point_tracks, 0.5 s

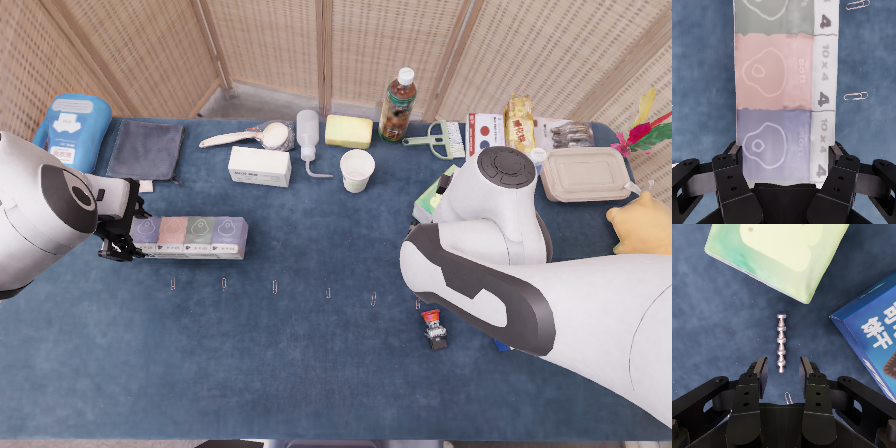R 193 56 772, -4 39 92, 95 31 -9, 30. L -390 24 796, 19 36 91, -1 93 -36, 62. Camera 819, 2 -36 -93
0: (452.7, 230.0, 0.661)
1: (421.6, 248.7, 0.774)
2: (446.1, 256.7, 0.770)
10: (99.9, 213.4, 0.686)
11: (140.0, 255.4, 0.781)
12: (147.6, 217.2, 0.811)

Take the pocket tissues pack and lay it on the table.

0: (447.2, 234.2, 0.684)
1: (418.6, 250.5, 0.798)
2: (442.6, 258.2, 0.793)
10: (99.8, 213.5, 0.686)
11: (140.5, 253.0, 0.783)
12: (147.2, 219.4, 0.809)
